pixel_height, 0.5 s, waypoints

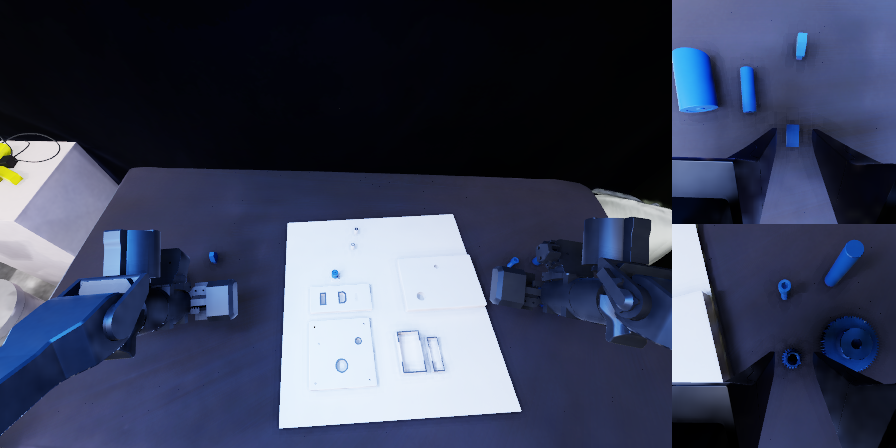R 349 506 179, 9 92 39, 98 0 -21, 35. L -260 508 170, -3 91 41, 100 0 9, 32. Camera 548, -1 84 55, 100 1 0

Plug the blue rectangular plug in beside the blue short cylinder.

R530294042500500500499 L200302027500499500468
